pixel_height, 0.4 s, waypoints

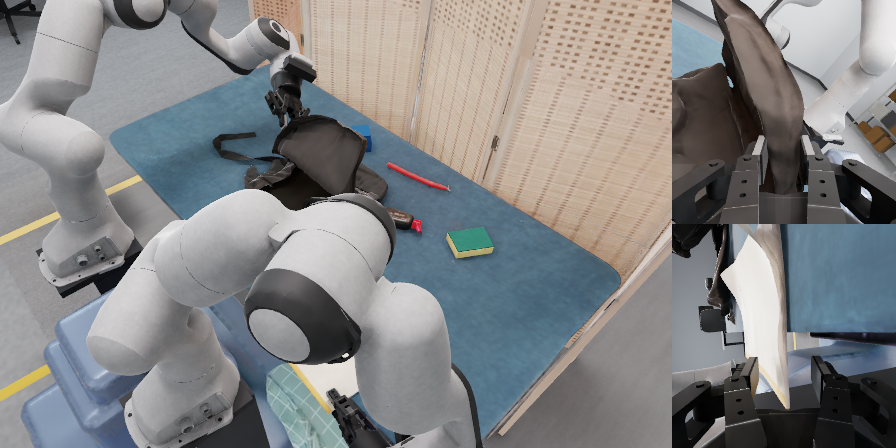R 0 938 380, -47 32 82, 16 95 -28, 42. L -121 734 1029, 10 22 -97, -78 -59 -21, 25. Camera 942, 0 73 68, 100 0 0

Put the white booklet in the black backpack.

R336406003500501500500 L290125207501500500475
